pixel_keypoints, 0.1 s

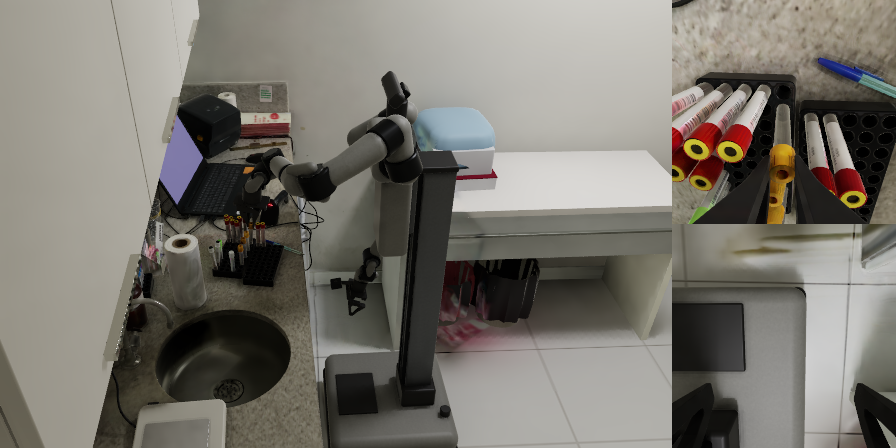R 56 316 2461, -30 80 52, -7 -56 82, 89. L -267 -1 1989, -10 82 57, 99 16 -5, 15. Base. Camera 1224, 0 -83 -56

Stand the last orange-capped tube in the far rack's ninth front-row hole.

R524586500 L417453502420503502412500502
